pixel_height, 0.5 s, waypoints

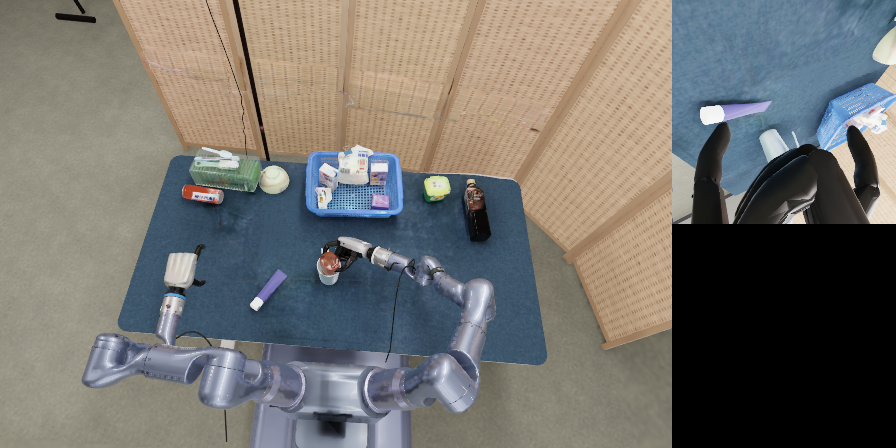R 4 1234 506, -81 12 -58, -59 -2 81, 51, tips -32 93 118, -50 132 136, -46 76 90, -56 72 72, -63 75 51. L -394 1183 476, 56 73 38, 0 -46 89, 96, tips 30 74 132, 44 155 136, 39 78 82, 46 79 64, 56 80 46. Camera 1359, 2 88 47, 100 -2 0

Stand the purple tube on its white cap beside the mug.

R331264126500500500545t495487512i501519499 L203266176500500500476t498509494i502487502
